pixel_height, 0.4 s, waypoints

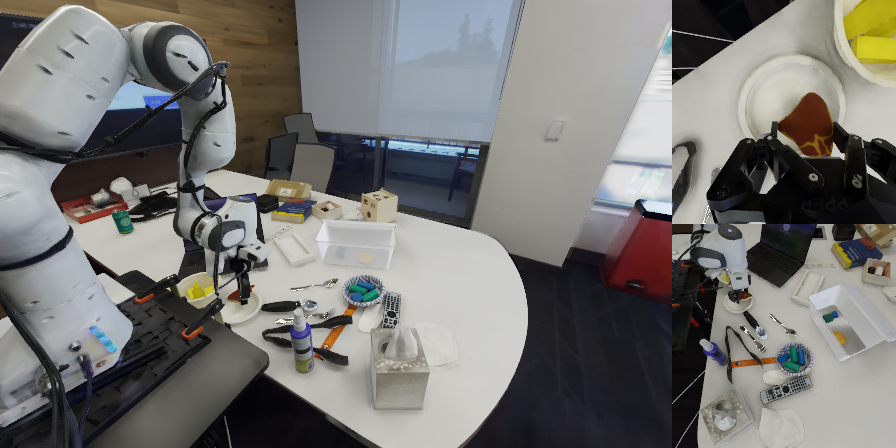R -325 614 685, -16 99 -6, -43 -2 90, 70. Camera 654, -1 46 89, 100 2 0

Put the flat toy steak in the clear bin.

R265253177512559489461
